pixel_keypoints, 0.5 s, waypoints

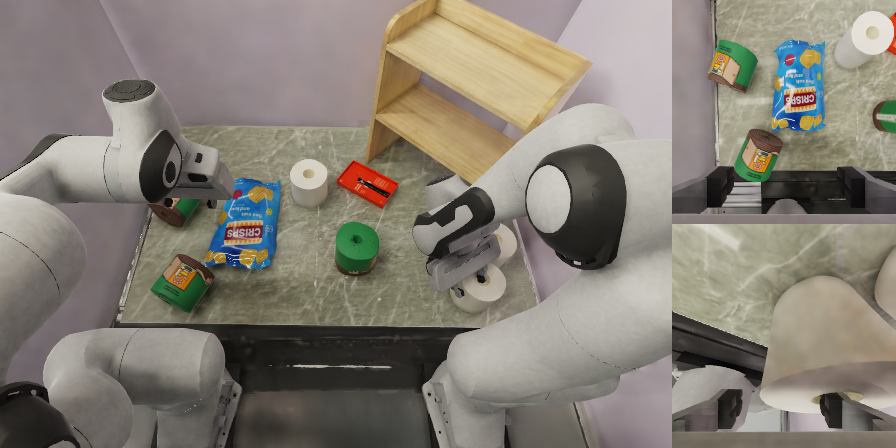R 334 152 903, 35 89 30, 85 -43 30, 60. L -305 -45 758, -4 52 86, 100 3 3, 78. Camera 952, 3 -51 -86

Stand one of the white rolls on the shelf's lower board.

R623532509622605511644585507
